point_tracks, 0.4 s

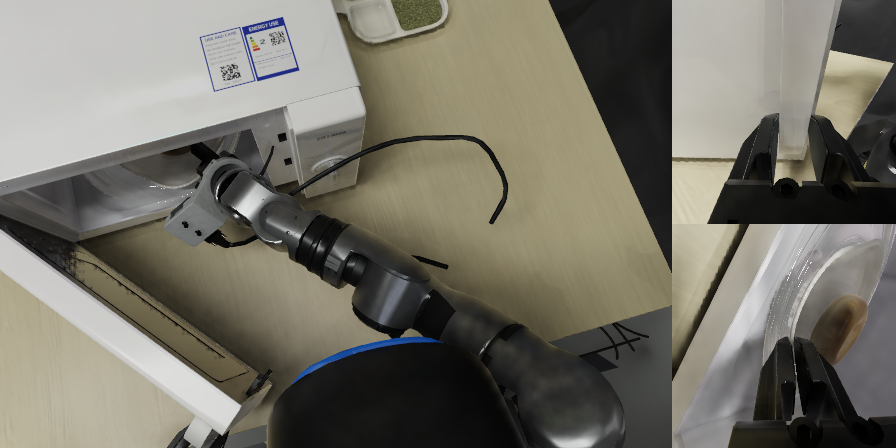R -181 -79 676, -51 -30 81, -62 -52 -58, 3. L -139 232 560, 57 -74 35, 82 55 -17, 21. Camera 708, 0 -25 -97
0: (235.2, 187.0, 0.579)
1: (211.7, 171.5, 0.682)
2: (198.9, 161.8, 0.669)
10: (140.1, 525.4, 0.518)
11: (229.0, 436.8, 0.557)
12: (201.2, 414.4, 0.564)

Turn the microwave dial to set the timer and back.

0: (235.5, 188.6, 0.570)
1: (216.2, 175.6, 0.678)
2: (194.8, 159.2, 0.656)
10: (140.1, 525.4, 0.518)
11: (221.7, 431.0, 0.559)
12: (208.3, 420.1, 0.562)
